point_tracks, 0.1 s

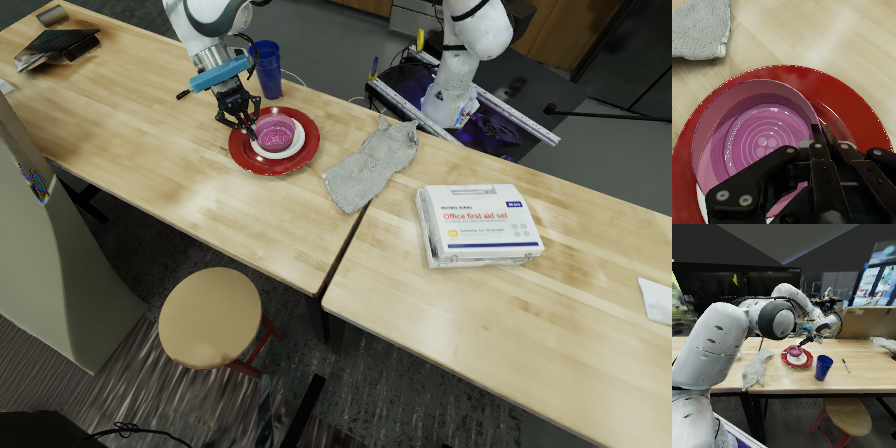R -219 -233 857, 38 80 47, -90 43 0, 4. Camera 724, 1 -48 -88
0: (228.7, 90.4, 0.801)
1: (257.1, 133.6, 0.857)
2: (248.7, 137.5, 0.857)

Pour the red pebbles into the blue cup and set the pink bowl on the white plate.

0: (232.1, 93.6, 0.809)
1: (258.9, 136.6, 0.867)
2: (251.9, 139.7, 0.867)
